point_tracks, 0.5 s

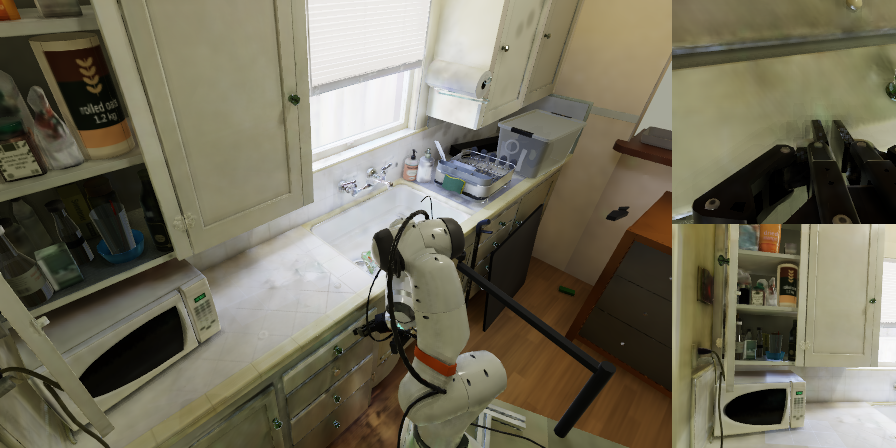R 82 413 1389, -70 40 59, -57 18 -80, 12. Camera 1028, 0 -82 -58
0: (381.5, 323.7, 1.319)
1: (359.4, 329.5, 1.402)
2: (355.1, 333.0, 1.377)

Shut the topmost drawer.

0: (381.2, 322.1, 1.321)
1: (359.1, 326.9, 1.406)
2: (354.8, 330.6, 1.380)
